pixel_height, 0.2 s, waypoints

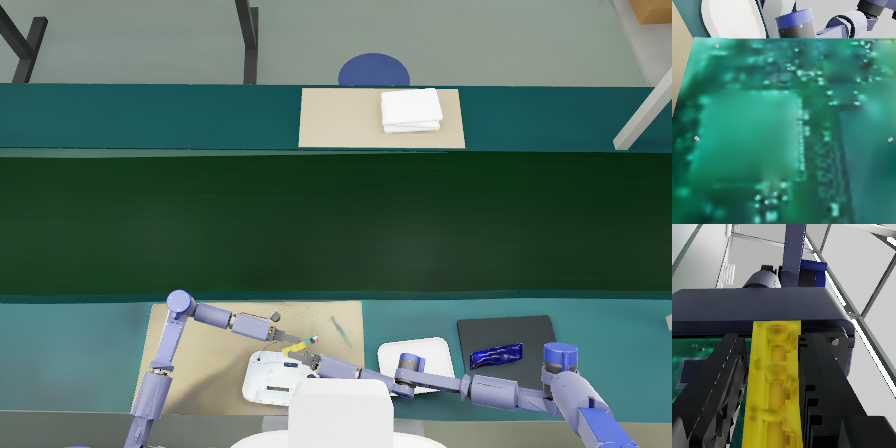R -118 1202 267, -95 -17 27, 11 -97 -24, 16. L -120 1221 310, 95 18 -24, 11 -96 -26, 75. Camera 1351, -1 89 46, 100 1 0

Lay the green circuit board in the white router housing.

R293355149500500500484 L294340130500500500459
